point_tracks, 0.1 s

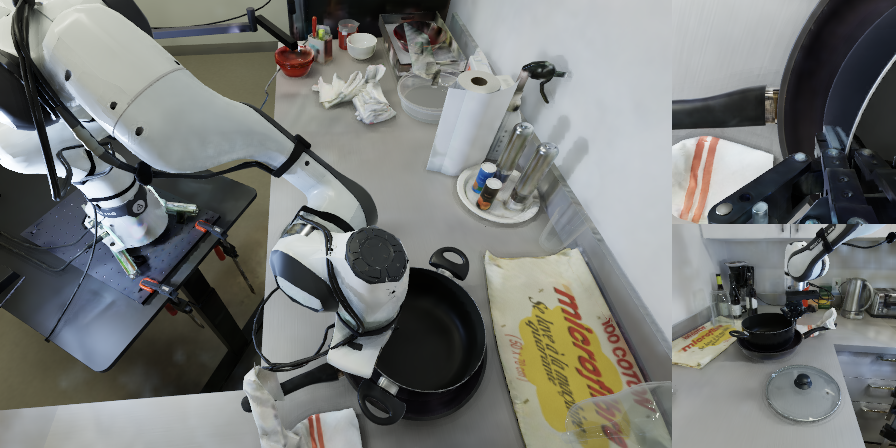R 49 239 658, 1 61 80, 91 -33 24, 5. Camera 778, -1 -60 -80
0: (365.8, 328.1, 0.562)
1: (356.0, 354.6, 0.654)
2: (368.0, 349.0, 0.661)

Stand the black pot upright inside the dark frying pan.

0: (364.0, 330.1, 0.574)
1: (355.9, 355.2, 0.667)
2: (365.2, 350.7, 0.672)
